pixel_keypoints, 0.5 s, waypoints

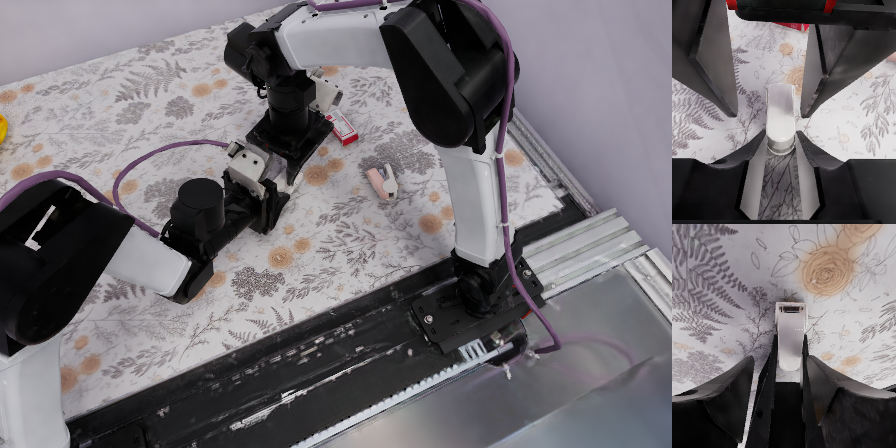R -94 -94 772, -3 44 90, 84 50 -21, 51. L -101 -56 790, 54 -58 61, 83 49 -27, 27. Camera 690, 0 -47 -88

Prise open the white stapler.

R441364522434417518465443517 L395513500449458503434445497
